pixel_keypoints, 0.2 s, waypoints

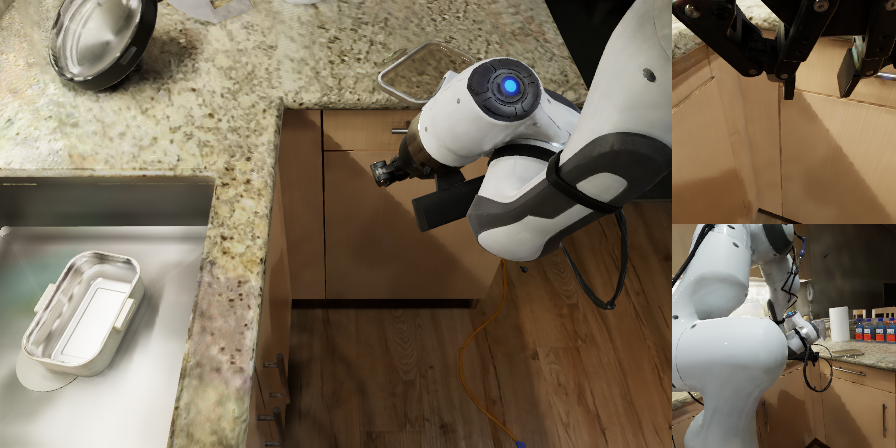R 99 -77 859, -20 16 97, 92 -31 24, 40. Camera 624, 0 -63 -78

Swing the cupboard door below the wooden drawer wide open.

R626401581586436575617428568
